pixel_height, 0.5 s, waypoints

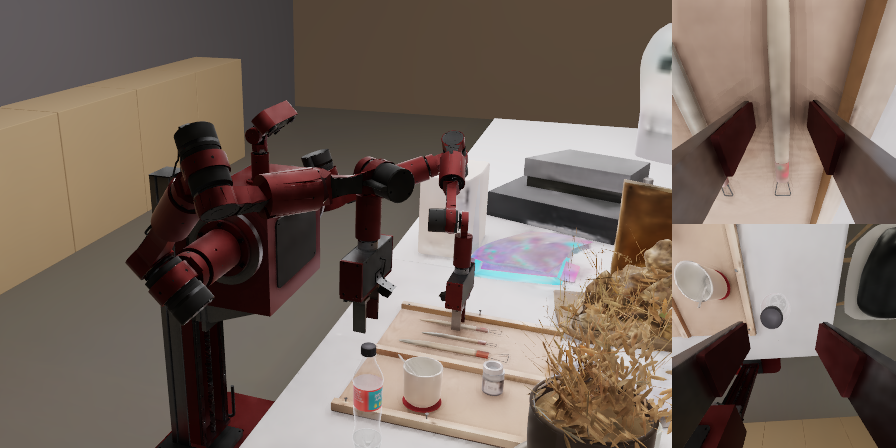R 57 655 1270, -1 100 -1, -41 -1 -91, 55. L 331 941 1809, 0 100 0, 37 0 93, 43. Base. Head 1 47. Camera 962, 0 34 94, 100 0 0

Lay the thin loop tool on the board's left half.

R366319307500500500499 L458287104500500499499 B500500497 E500500
